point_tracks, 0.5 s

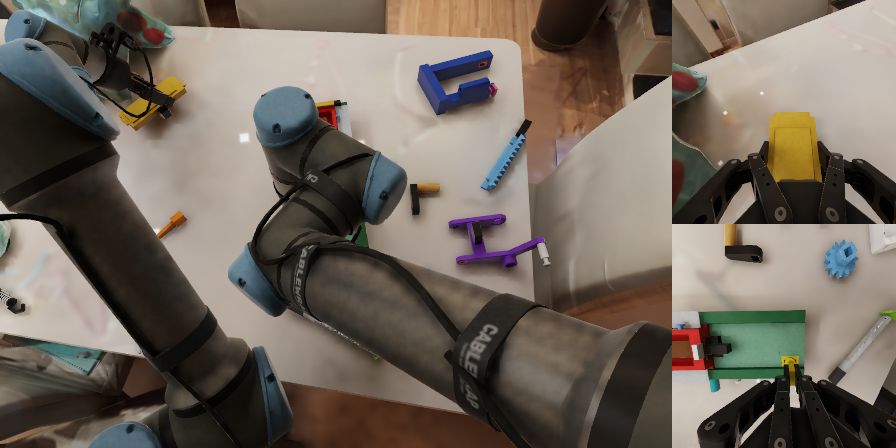R -39 14 755, 9 46 88, 10 88 -47, 11. L -421 -312 1008, 43 7 90, 74 54 -40, 71. Camera 758, -8 -46 -88
0: (304.6, 197.0, 0.649)
1: (314.1, 224.1, 0.762)
2: (315.3, 238.9, 0.748)
10: (117.9, 75.9, 0.900)
11: (173.4, 103.4, 0.990)
12: (151.9, 87.7, 1.026)

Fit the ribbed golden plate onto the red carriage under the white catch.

0: (305.5, 198.4, 0.653)
1: (314.7, 227.6, 0.763)
2: (316.1, 237.3, 0.754)
10: (117.8, 75.9, 0.900)
11: (168.6, 99.8, 0.998)
12: (156.4, 90.9, 1.018)
